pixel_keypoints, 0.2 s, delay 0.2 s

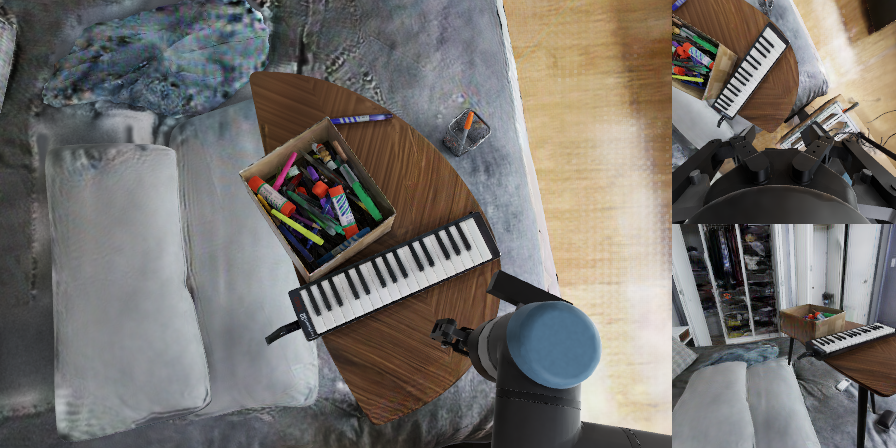R 193 179 784, -1 26 97, 90 42 -11, 85. Camera 1106, 0 -24 -97

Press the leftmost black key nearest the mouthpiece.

R630673537589669527633693535
